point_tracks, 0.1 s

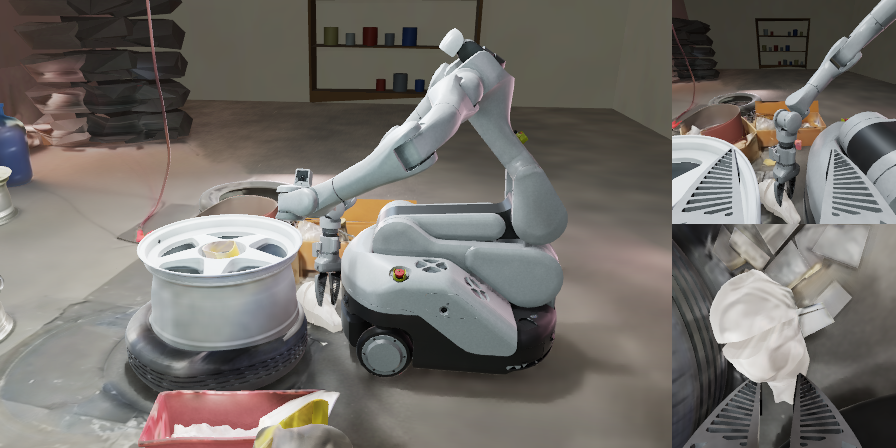R -33 276 2105, -4 99 14, 86 -4 50, 44. L -67 -52 1776, 13 0 99, 99 5 -13, 118. Camera 1073, 0 -94 -34
0: (328.2, 268.6, 2.088)
1: (318.9, 302.4, 2.089)
2: (334.5, 300.6, 2.121)
10: (306.3, 205.1, 1.657)
11: (336.4, 207.6, 1.767)
12: (291.1, 205.5, 1.785)

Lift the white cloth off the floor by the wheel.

0: (328.2, 268.6, 2.088)
1: (313.8, 303.0, 2.079)
2: (339.5, 300.0, 2.131)
10: (306.3, 205.2, 1.657)
11: (336.7, 207.6, 1.767)
12: (290.8, 205.5, 1.786)
